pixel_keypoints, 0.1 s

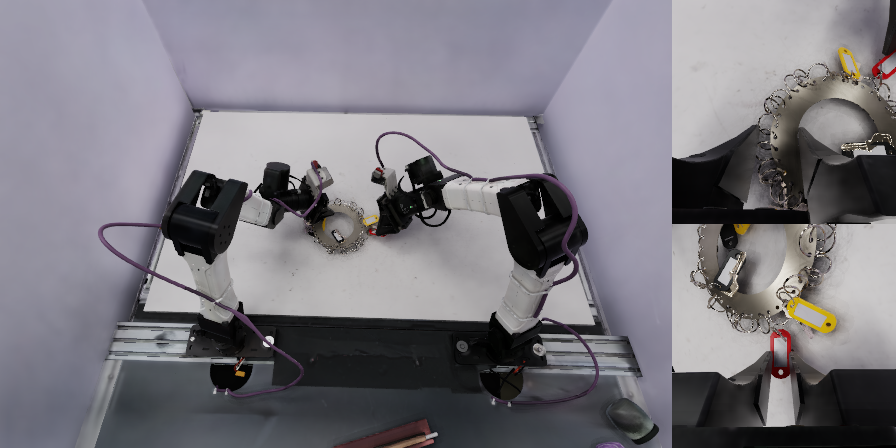R 119 12 963, -70 28 66, 49 -48 73, 20. L -22 -52 1005, 83 -13 55, 43 77 -47, 43. Camera 880, -2 -51 -86

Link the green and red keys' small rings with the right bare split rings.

R581488506540511510544503501 L453480508495484510486464505
